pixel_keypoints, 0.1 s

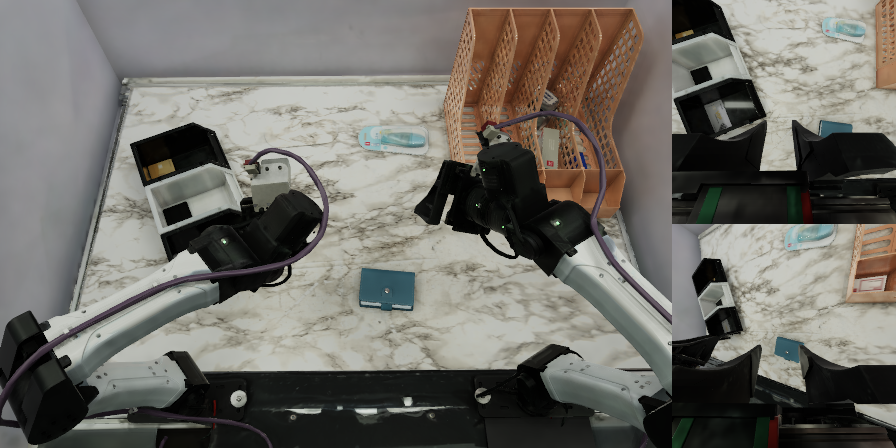R 172 -25 860, -37 -29 88, 90 15 42, 61. L -92 11 880, 1 -40 92, 100 -9 -4, 41. Camera 955, 0 -49 -87

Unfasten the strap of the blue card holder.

R635500500579467512616487502 L463575510483516505451520505
